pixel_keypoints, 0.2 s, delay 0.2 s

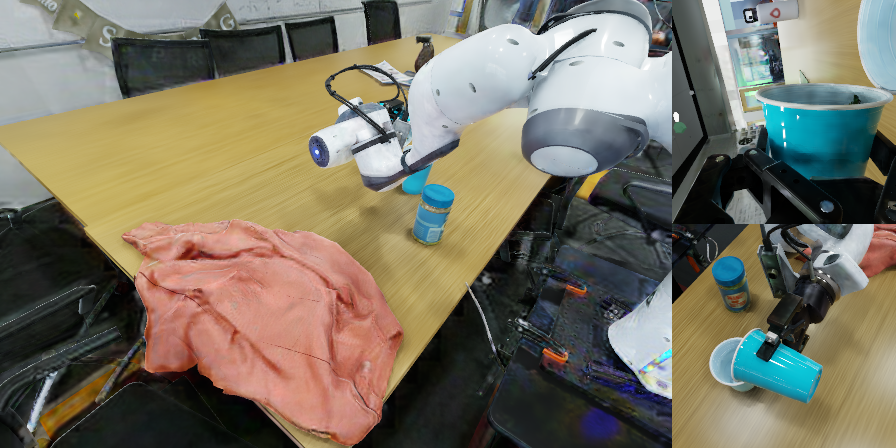R 176 -275 1008, 63 -36 69, -23 76 61, 83. Camera 570, 6 -79 -61

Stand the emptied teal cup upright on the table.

R544362489575323490559373493
